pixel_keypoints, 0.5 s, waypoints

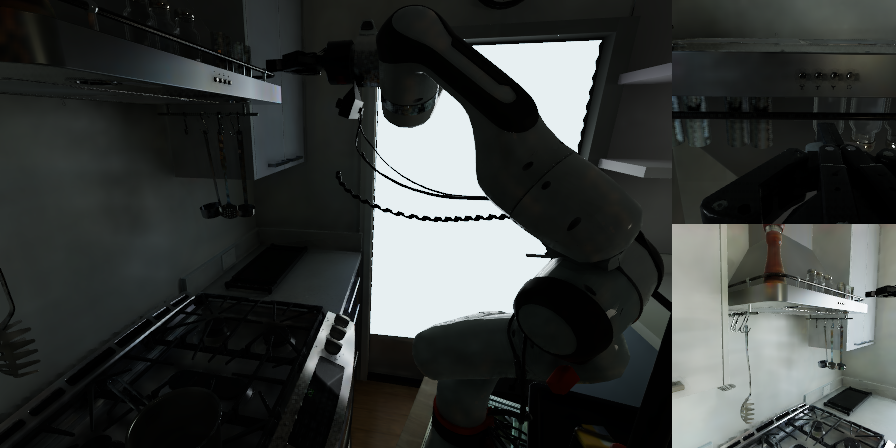R -127 -313 645, -98 -6 20, -21 29 -93, 0. Camera 694, 0 -96 -30

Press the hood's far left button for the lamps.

R470281463413284462409283470
